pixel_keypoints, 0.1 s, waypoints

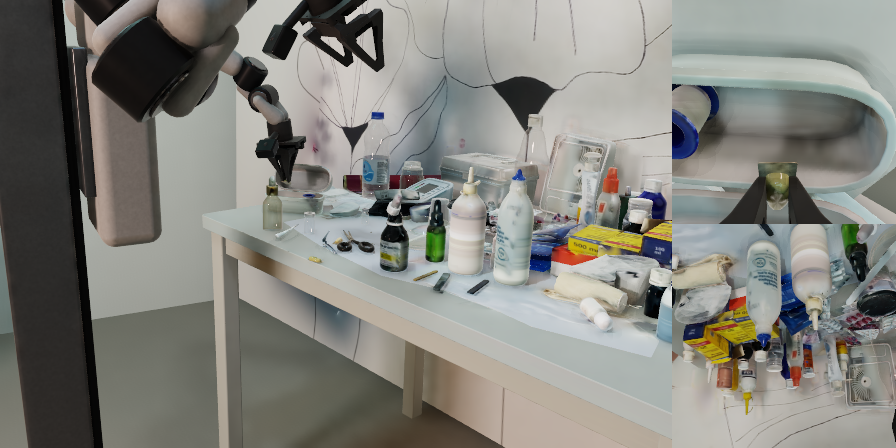R 35 -232 962, 50 72 48, -44 -27 86, 89. L -117 -110 1599, 11 94 32, -95 1 30, 8. Camera 401, 1 -96 -27

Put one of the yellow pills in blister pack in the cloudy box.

L444368504446443503454442504
